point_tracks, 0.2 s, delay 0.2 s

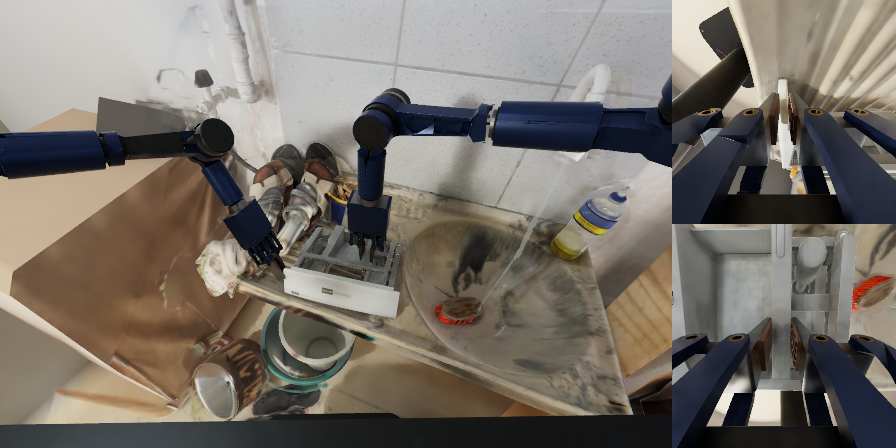R 75 74 699, 5 67 74, 95 18 -24, 16. L -134 116 705, 44 83 35, 28 -49 83, 9. Base. Camera 619, 0 -71 -71
0: (368.8, 220.6, 0.611)
1: (360.0, 253.1, 0.703)
2: (374.7, 256.2, 0.695)
10: (254.3, 231.3, 0.664)
11: (283.3, 268.3, 0.717)
12: (278.1, 275.8, 0.693)
base: (0.000, 0.000, 0.000)

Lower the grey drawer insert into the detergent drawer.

0: (368.3, 228.0, 0.619)
1: (362.7, 259.8, 0.710)
2: (371.0, 261.6, 0.705)
10: (254.3, 231.3, 0.664)
11: (282.4, 269.4, 0.714)
12: (278.8, 274.6, 0.697)
